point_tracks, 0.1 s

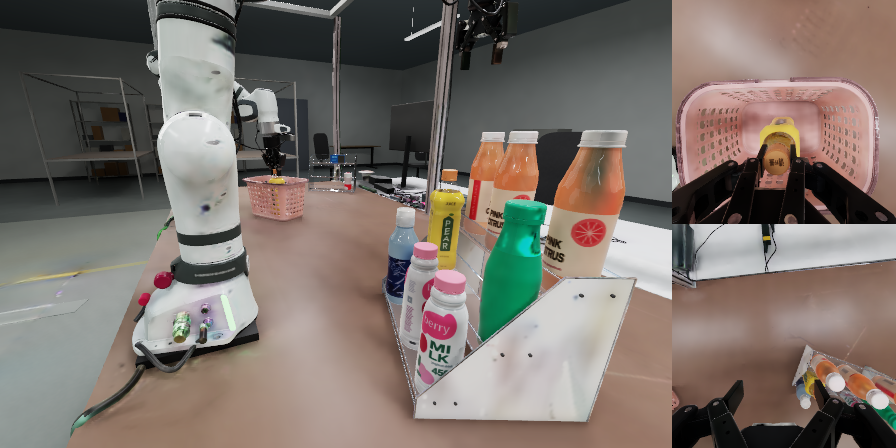R 325 -355 666, 5 93 37, 33 34 -88, 87. L -276 -234 1355, 6 93 37, 82 17 -55, 31. Camera 377, 0 -96 -29
0: (486.8, 3.5, 0.622)
1: (462.7, 70.3, 0.714)
2: (499.0, 64.0, 0.619)
10: (272.6, 146.5, 1.311)
11: (280.1, 173.6, 1.341)
12: (272.3, 172.8, 1.369)

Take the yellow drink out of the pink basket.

10: (272.5, 146.2, 1.310)
11: (277.5, 173.1, 1.349)
12: (274.5, 172.8, 1.360)
